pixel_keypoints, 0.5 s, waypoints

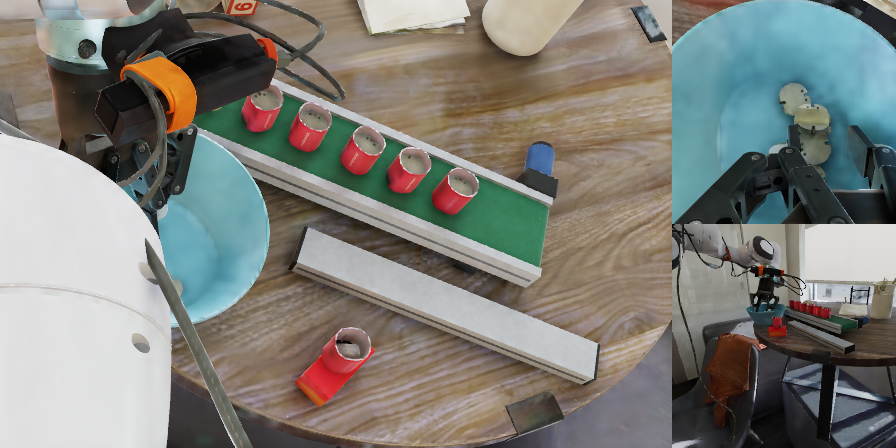R -165 18 725, -1 85 53, -69 38 -62, 42. Camera 711, 31 -43 -85

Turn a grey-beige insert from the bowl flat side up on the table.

R281320489334508489273551494
